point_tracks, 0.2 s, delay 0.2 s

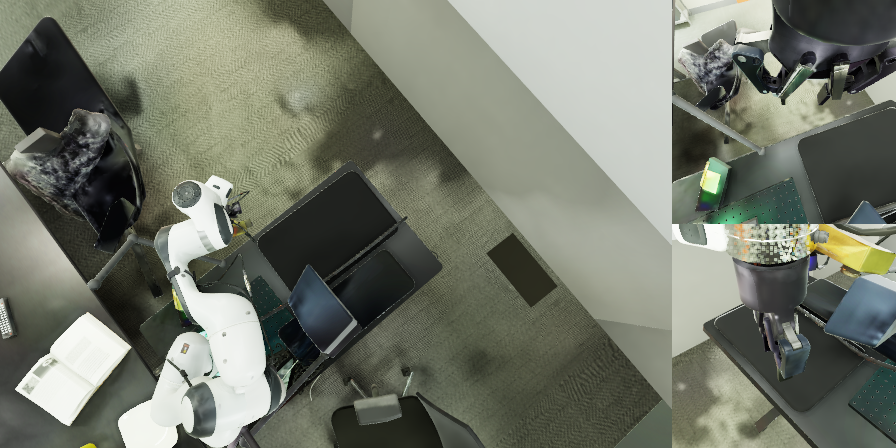R -362 -21 1155, -3 15 99, 95 -31 8, 56. Camera 1442, 1 -13 -99
0: (214.9, 210.8, 1.037)
1: (214.9, 221.0, 1.152)
2: (237.3, 214.0, 1.158)

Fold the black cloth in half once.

0: (257.2, 205.8, 1.130)
1: (253.9, 212.8, 1.248)
2: (275.1, 211.0, 1.249)
